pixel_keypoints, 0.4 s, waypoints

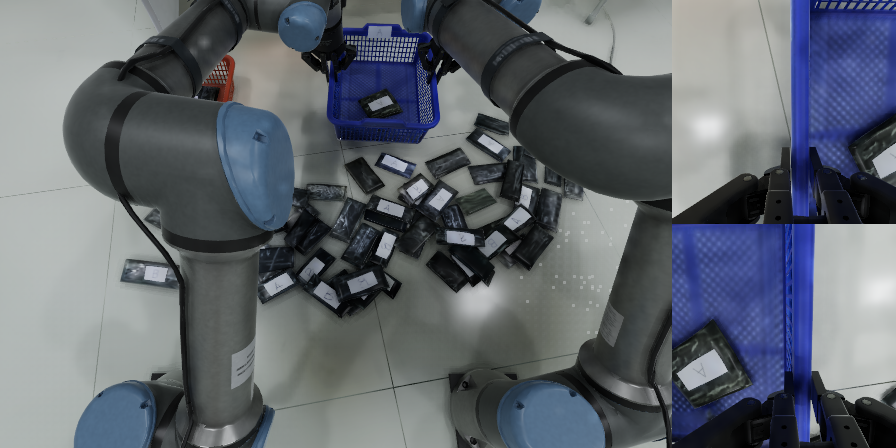R 250 -373 844, -9 41 91, 99 8 6, 16. L -10 -383 852, 9 29 95, 100 0 -9, 16. Camera 753, 0 -41 -91

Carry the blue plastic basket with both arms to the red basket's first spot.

R548219490534284492541284491 L422230482441286486433287484
